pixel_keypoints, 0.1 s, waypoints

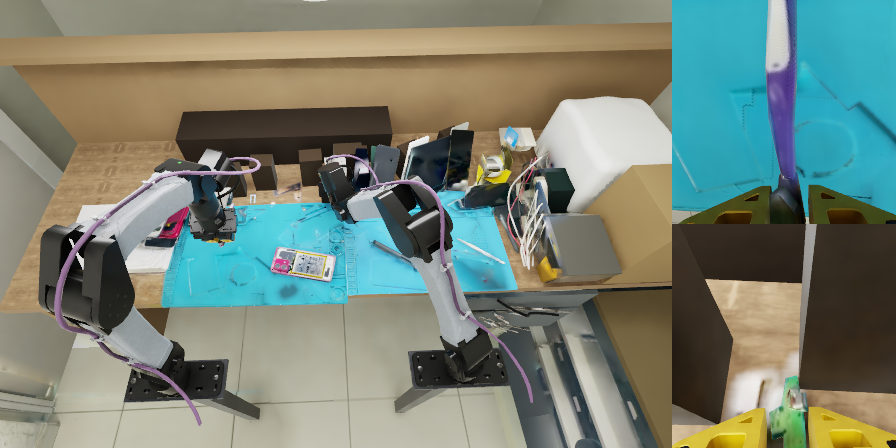R -7 -124 1074, -12 -40 91, 99 -11 8, 14. L -271 32 851, -2 48 88, 100 -5 5, 11. Camera 850, 0 -54 -84

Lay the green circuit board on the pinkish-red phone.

R504461503495444505503443504 L368505480388530491379532491
